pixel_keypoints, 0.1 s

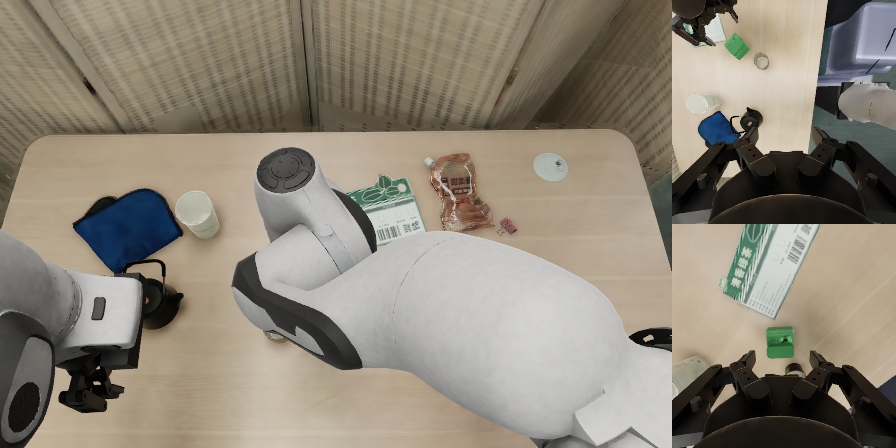R -56 73 834, 1 42 91, 67 68 -31, 85. L -272 161 588, 0 44 90, 6 90 -44, 85. Camera 903, -1 -41 -91

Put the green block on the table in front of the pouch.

R460521514447531512485590512
